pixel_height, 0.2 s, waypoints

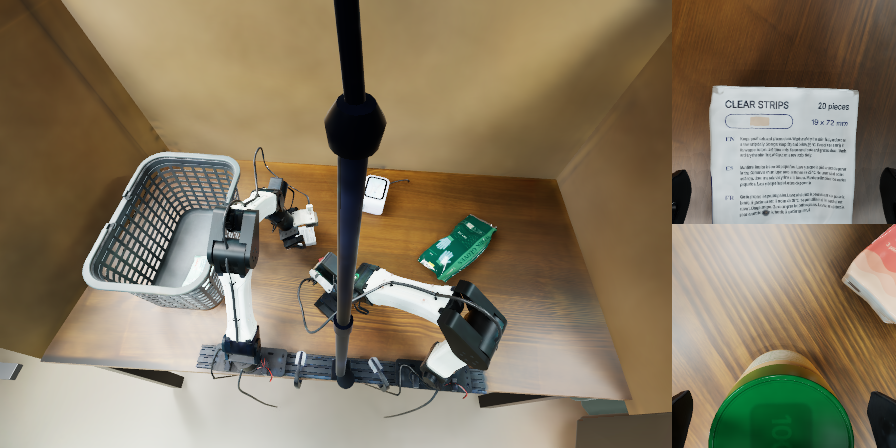R 3 897 327, -28 94 20, 60 1 80, 96. L -109 945 568, 41 91 8, 20 -1 -98, 92. Camera 979, 1 84 54, 100 -1 0

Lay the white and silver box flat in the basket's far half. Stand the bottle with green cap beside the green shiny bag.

R336303054495500494501 L300237023500500500499
